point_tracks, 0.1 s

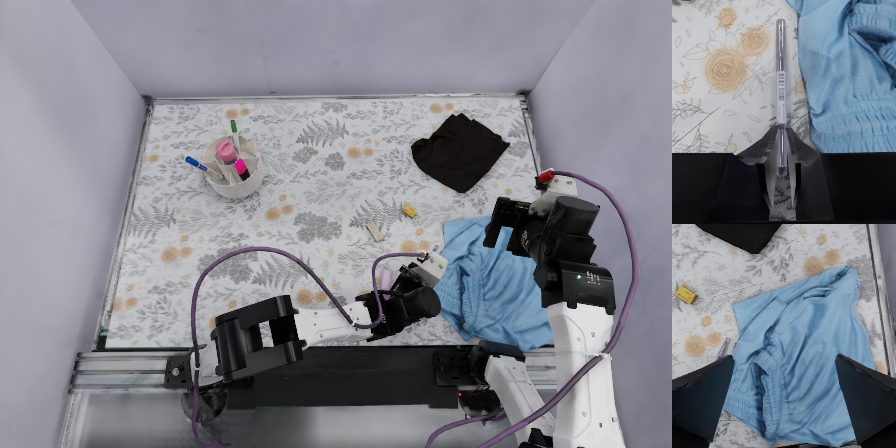R 363 13 751, 12 -42 90, 99 15 -6, 93. L 192 135 887, 50 -42 76, 81 54 -23, 9. Camera 896, -1 -37 -93
0: (534.9, 260.1, 0.643)
1: (485.4, 226.5, 0.755)
2: (541.5, 234.7, 0.748)
10: (397.0, 309.5, 0.797)
11: (420.5, 283.2, 0.884)
12: (410.4, 276.4, 0.891)

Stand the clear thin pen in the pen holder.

0: (535.0, 260.2, 0.643)
1: (485.4, 226.5, 0.755)
2: (541.5, 234.7, 0.748)
10: (398.7, 309.0, 0.776)
11: (419.7, 280.8, 0.866)
12: (412.5, 275.9, 0.870)
